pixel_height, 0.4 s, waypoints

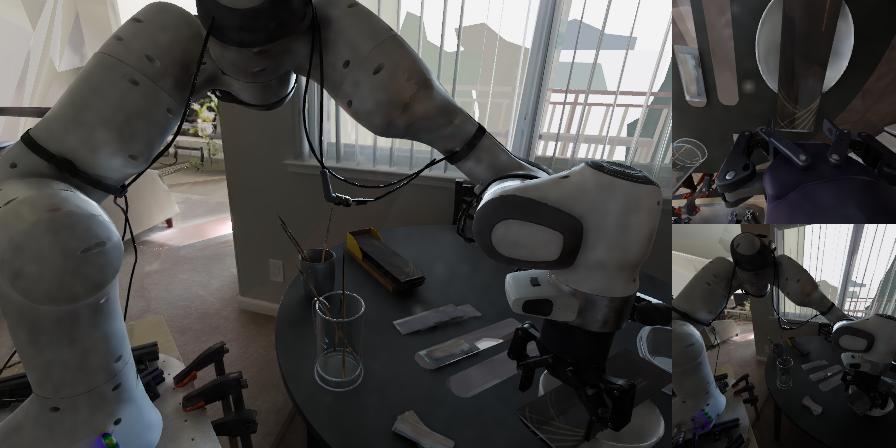R 306 449 392, 3 100 0, 50 -1 -86, 89. Camera 562, 0 39 92, 100 -1 0

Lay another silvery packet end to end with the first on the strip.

R529363124499442503500
